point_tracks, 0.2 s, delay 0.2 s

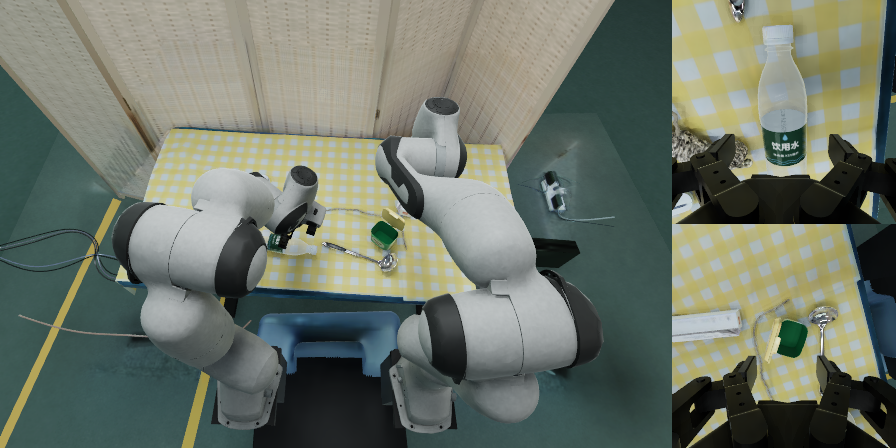R 209 -83 1024, -2 49 87, -40 80 -46, 55. L -157 33 1168, -24 47 85, -25 82 -52, 85. Camera 1145, 3 -49 -87
0: (419.1, 168.4, 0.919)
1: (413.5, 185.0, 1.041)
2: (405.5, 205.0, 1.006)
10: (292.7, 216.3, 1.066)
11: (282.4, 248.1, 1.140)
12: (292.6, 221.2, 1.195)

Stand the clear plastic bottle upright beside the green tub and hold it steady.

0: (419.1, 169.2, 0.920)
1: (413.5, 185.7, 1.042)
2: (405.5, 205.7, 1.007)
10: (289.0, 217.7, 1.056)
11: (278.8, 248.5, 1.135)
12: (287.2, 220.3, 1.185)
